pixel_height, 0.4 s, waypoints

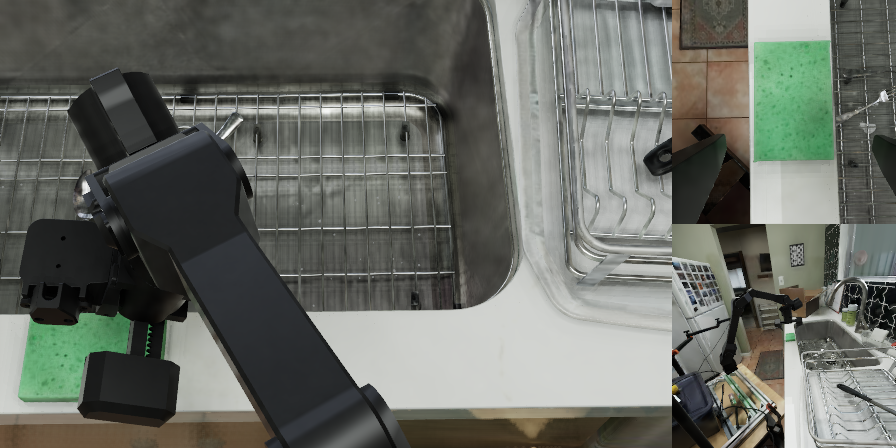R -165 654 246, -42 91 0, 2 1 100, 85. Camera 995, 0 89 45, 100 0 0

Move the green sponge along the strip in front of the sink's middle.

R127315356500500500501
